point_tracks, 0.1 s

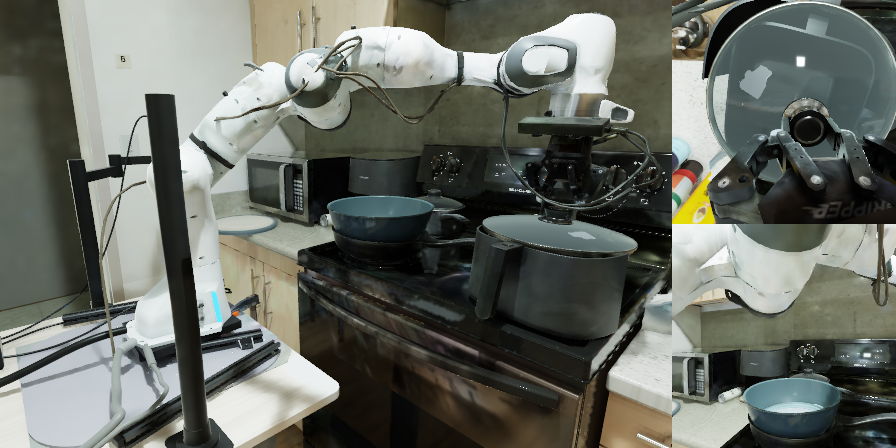R 428 -22 766, -4 97 22, -68 -19 71, 46. Camera 355, 0 -97 -24
0: (568.7, 149.6, 0.739)
1: (577.0, 215.9, 0.742)
2: (540.0, 210.0, 0.789)

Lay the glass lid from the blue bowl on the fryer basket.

0: (569.4, 151.7, 0.736)
1: (585.0, 219.7, 0.728)
2: (533.5, 211.1, 0.794)
